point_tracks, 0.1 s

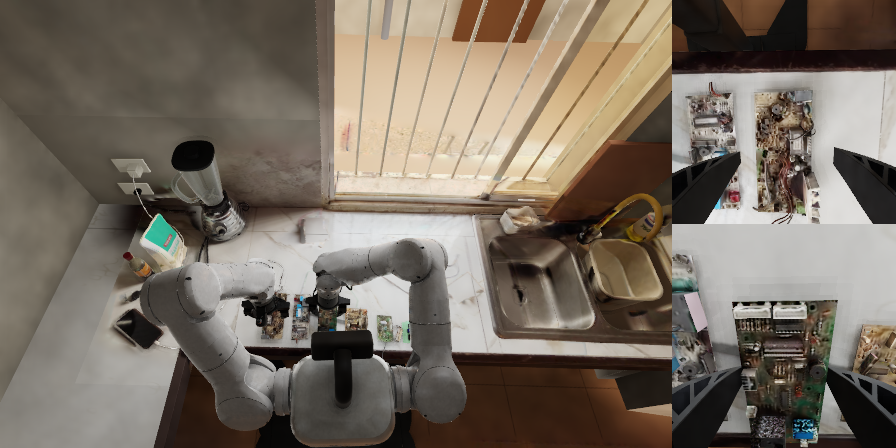R -30 321 1222, -3 69 73, 100 4 1, 65. L -221 306 1161, -1 60 80, -100 -3 1, 89. Camera 1229, 1 -55 -83
0: (328.1, 297.5, 1.135)
1: (315.4, 315.3, 1.222)
2: (339.7, 316.1, 1.223)
10: (264.0, 300.6, 1.066)
11: (253.2, 315.5, 1.162)
12: (285.8, 316.5, 1.161)

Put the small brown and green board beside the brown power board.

0: (327.9, 298.8, 1.148)
1: (319.7, 316.4, 1.236)
2: (335.1, 316.9, 1.236)
10: (264.0, 300.6, 1.066)
11: (253.1, 315.5, 1.162)
12: (286.0, 316.5, 1.161)
